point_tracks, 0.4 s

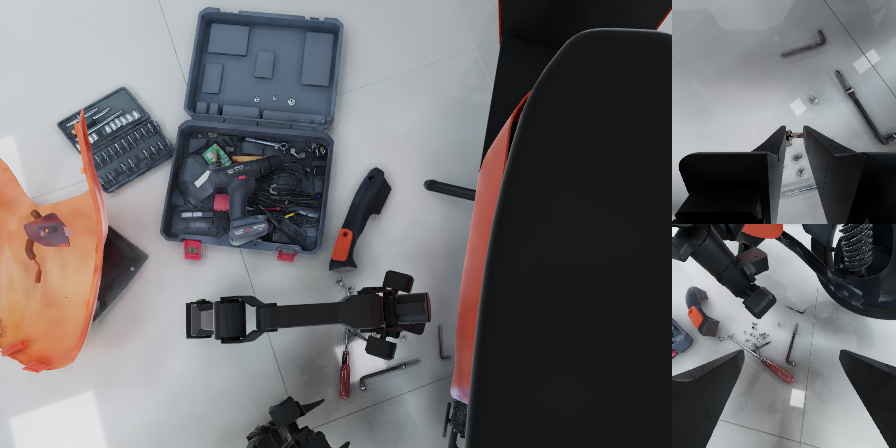R -8 382 890, 64 -29 71, 53 84 -14, 86. L 140 215 1083, 34 26 90, -28 95 -16, 13. Camera 1217, 0 -18 -98
0: (286.3, 466.0, 0.805)
1: (317.0, 399.9, 0.898)
2: (346.4, 449.8, 0.883)
10: (383.5, 312.4, 0.974)
11: (394.8, 323.9, 1.080)
12: (398.5, 310.0, 1.085)

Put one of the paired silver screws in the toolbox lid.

0: (286.2, 465.8, 0.805)
1: (316.9, 399.7, 0.898)
2: (346.4, 449.6, 0.883)
10: (363.0, 265.0, 0.988)
11: (381.0, 272.3, 1.095)
12: (380.9, 263.7, 1.098)
